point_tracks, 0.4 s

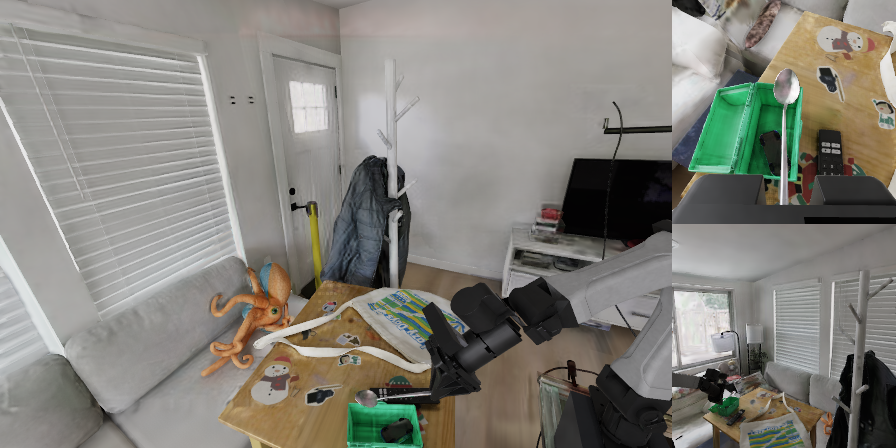R 195 331 526, -70 67 25, -3 -38 93, 6. Camera 621, -6 -93 -36
0: (487.8, 360.6, 0.496)
1: (438.5, 400.6, 0.514)
2: (433.5, 387.7, 0.538)

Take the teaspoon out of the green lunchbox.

0: (489.2, 355.6, 0.495)
1: (438.5, 394.2, 0.514)
2: (434.5, 384.5, 0.532)
